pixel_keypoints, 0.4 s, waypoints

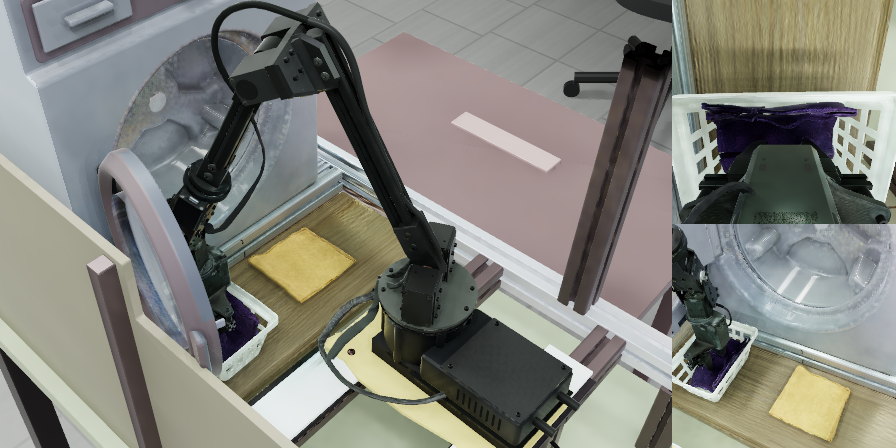R -154 118 990, 3 74 67, 75 43 -51, 29. Camera 805, 0 -73 -68

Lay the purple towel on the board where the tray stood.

R346444427354560426366573441
